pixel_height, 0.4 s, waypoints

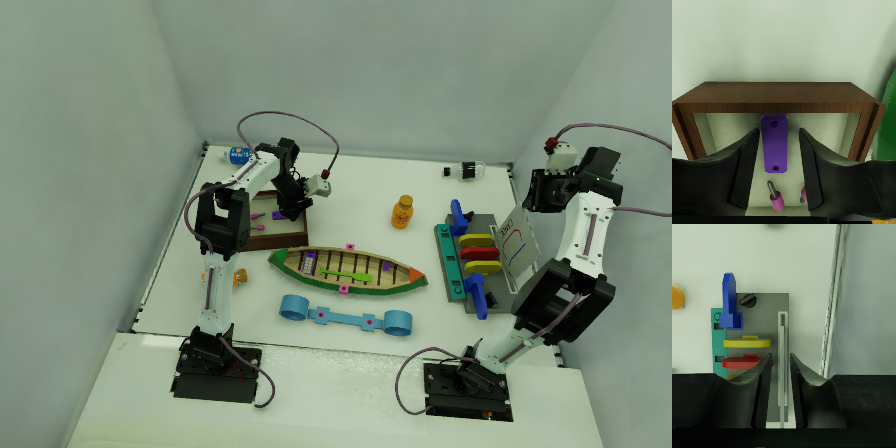R 513 702 553, -2 72 70, 100 0 2, 18. L -109 880 644, 37 93 3, 13 -2 -99, 41. Camera 944, 2 83 56, 100 -2 0

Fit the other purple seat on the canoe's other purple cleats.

R530202243500500500501 L295212058502500500501
